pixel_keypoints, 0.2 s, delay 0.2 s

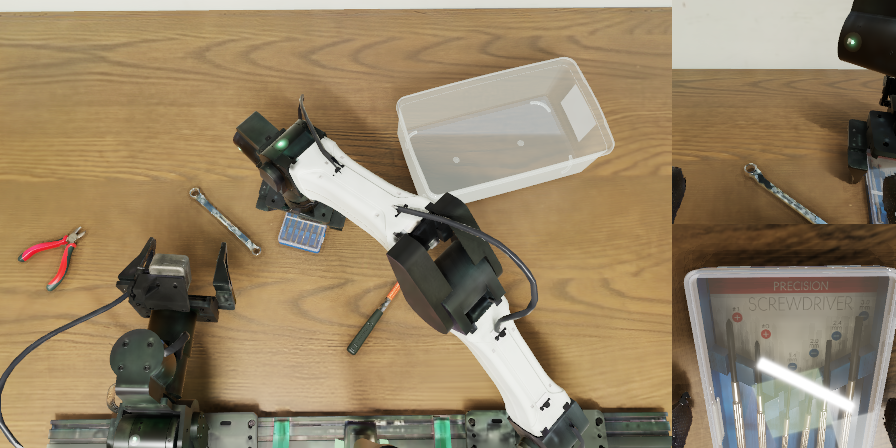R -47 -23 947, 3 25 97, 96 25 -9, 94. L -201 34 772, 7 -89 46, 100 7 -1, 94. Camera 904, 0 -33 -95

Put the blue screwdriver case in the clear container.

R466448502440468502506494501 L335667500
